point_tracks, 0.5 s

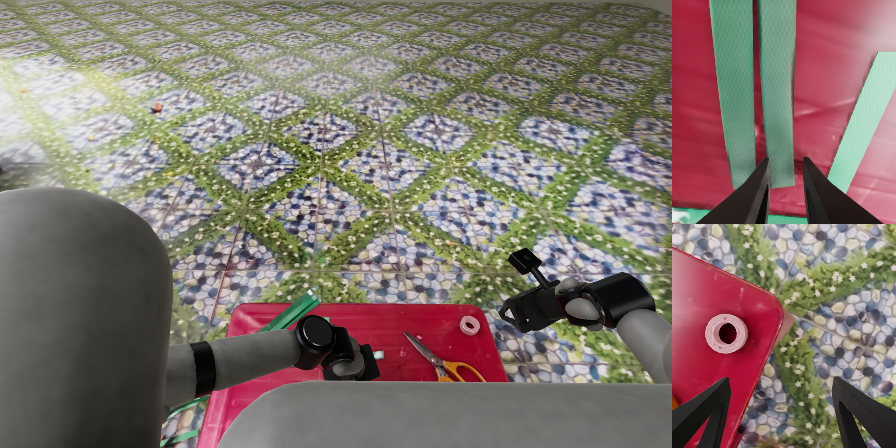R 381 180 702, -17 34 93, 91 -30 28, 65. L 24 329 686, -1 69 72, -96 19 -19, 20. Base. Camera 733, 0 -69 -72
0: (561.4, 302.2, 0.591)
1: (500.4, 316.5, 0.691)
2: (531.2, 301.6, 0.714)
10: (350.0, 359.9, 0.599)
11: (338.4, 385.7, 0.682)
12: (357.1, 380.3, 0.689)
base: (0.000, 0.000, 0.000)

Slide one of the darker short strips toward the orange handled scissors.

0: (561.4, 302.2, 0.591)
1: (500.4, 316.4, 0.691)
2: (531.3, 301.4, 0.714)
10: (350.2, 359.4, 0.602)
11: (342.6, 384.2, 0.686)
12: (354.1, 380.8, 0.690)
